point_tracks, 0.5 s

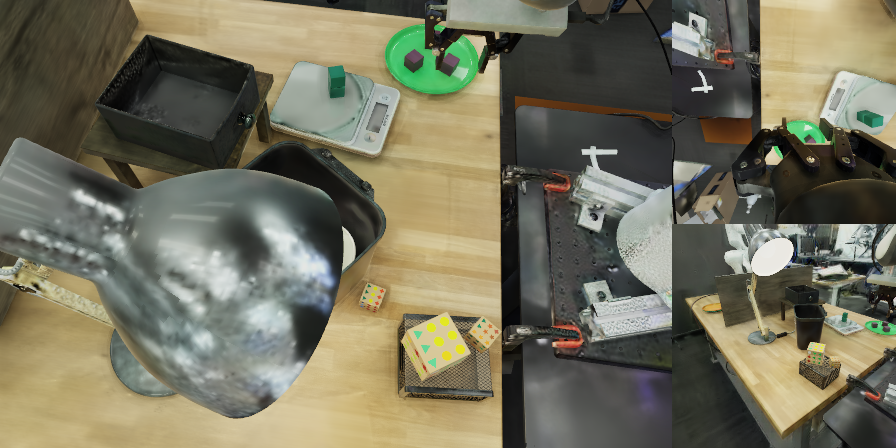R 189 -244 741, -2 45 89, -100 -9 2, 60. Camera 691, 2 -45 -90
0: (483.9, -5.3, 0.634)
1: (486.9, 65.6, 0.740)
2: (434.2, 61.3, 0.742)

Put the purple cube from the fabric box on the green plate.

0: (482.9, -8.1, 0.630)
1: (487.4, 63.2, 0.736)
2: (434.5, 59.3, 0.739)
